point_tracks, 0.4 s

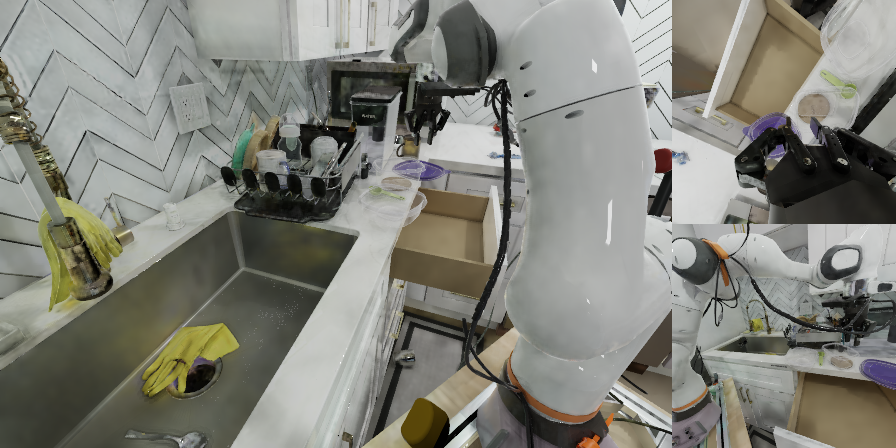R 268 -253 968, 1 86 51, -99 9 -14, 39. Camera 425, 0 -86 -51
0: (428.7, 100.0, 0.907)
1: (432.2, 140.9, 0.972)
2: (414.0, 142.0, 0.964)

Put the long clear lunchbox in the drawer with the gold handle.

0: (426.8, 101.4, 0.914)
1: (430.2, 142.1, 0.979)
2: (412.2, 143.1, 0.970)
